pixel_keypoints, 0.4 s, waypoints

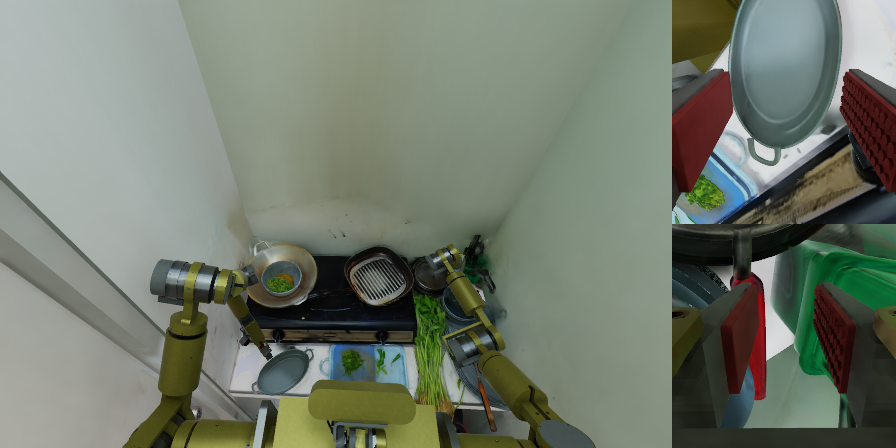R 534 231 1417, 37 39 85, 40 -89 23, 28. L -256 458 1172, 21 79 58, -62 -35 70, 54. Camera 1361, 0 -65 -76

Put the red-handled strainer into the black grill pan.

R618576500618597499622578501 L418661501424680504435702498
